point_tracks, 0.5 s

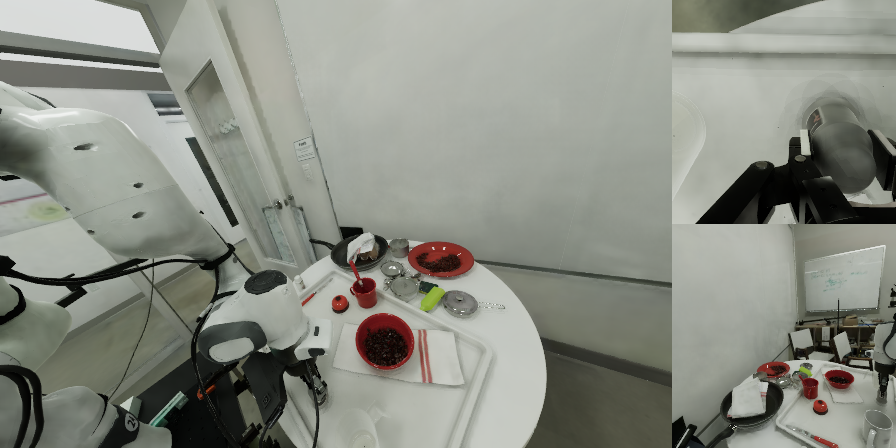R -50 406 466, 23 90 37, -65 -14 75, 37. Camera 592, -25 -89 -38
0: (301.1, 357.2, 0.421)
1: (322.5, 397.6, 0.444)
2: (309.4, 379.3, 0.487)

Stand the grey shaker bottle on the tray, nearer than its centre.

0: (305.1, 362.5, 0.424)
1: (322.9, 394.8, 0.462)
2: (318.2, 388.4, 0.477)
